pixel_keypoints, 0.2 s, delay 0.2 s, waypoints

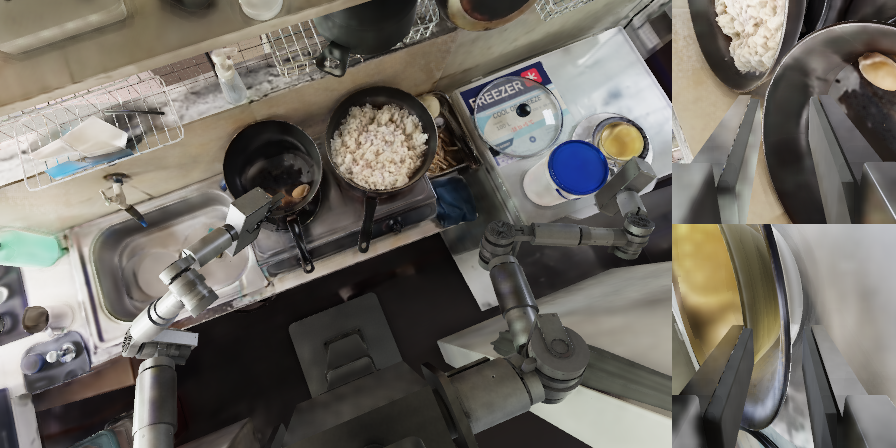R 856 -173 1104, 36 -59 73, -26 68 68, 17. L -142 -58 877, 53 -48 70, -38 60 70, 17. Camera 1353, 0 -20 -98

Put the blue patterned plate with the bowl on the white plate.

R797451445790413452783424447 L408500499440470497444458503
